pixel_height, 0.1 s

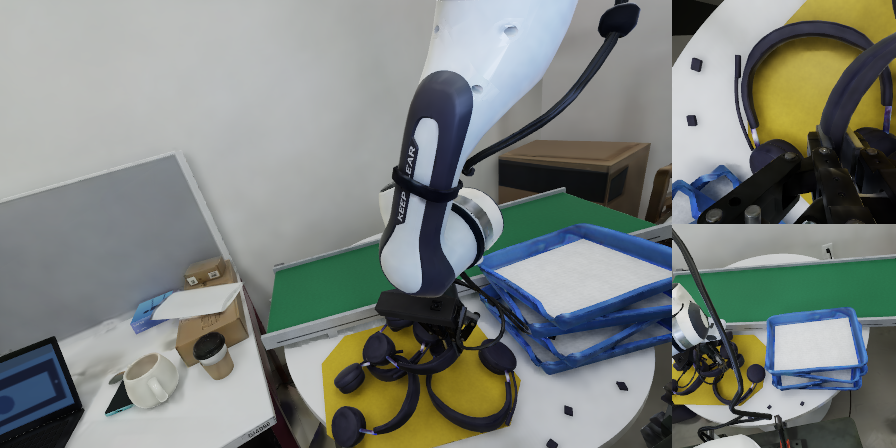R 110 487 416, 13 98 -12, -77 18 61, 13. Camera 599, -10 40 91, 97 24 0

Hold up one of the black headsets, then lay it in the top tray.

R466316189494496490487
